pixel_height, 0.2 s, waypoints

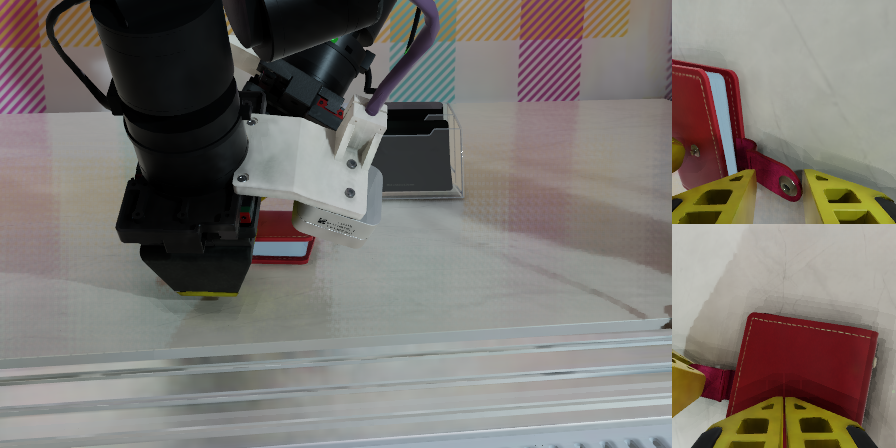R -66 166 588, -48 79 -39, -18 35 92, 0. L -69 179 509, 6 83 55, -5 55 -83, 23. Camera 197, 0 30 95, 100 0 0

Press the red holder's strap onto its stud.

R247224014509497496500 L224251020499500499499
